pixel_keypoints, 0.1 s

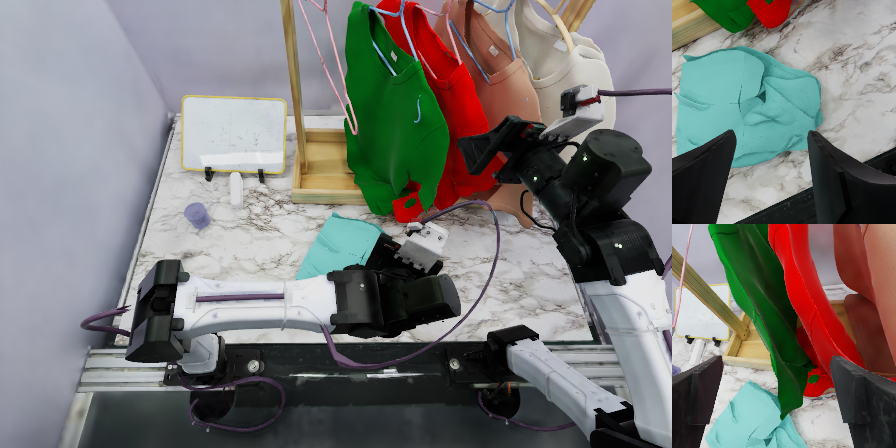R 255 -138 601, -27 -77 58, 91 -2 40, 90. L 116 80 674, 32 -43 84, 89 44 -11, 60. Camera 847, 0 -49 -87

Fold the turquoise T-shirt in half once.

R692455500 L546620500580579499540548502
